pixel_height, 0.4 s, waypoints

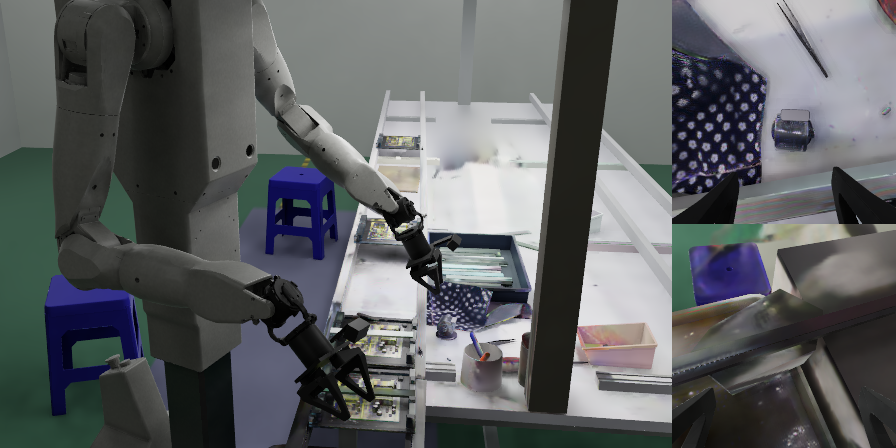R 32 699 1059, 63 64 -45, -48 -15 -87, 89. L 252 787 1713, 47 88 -11, -28 3 -96, 58. Base. Head 23 57. Camera 921, 0 34 94, 100 0 0

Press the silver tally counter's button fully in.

done
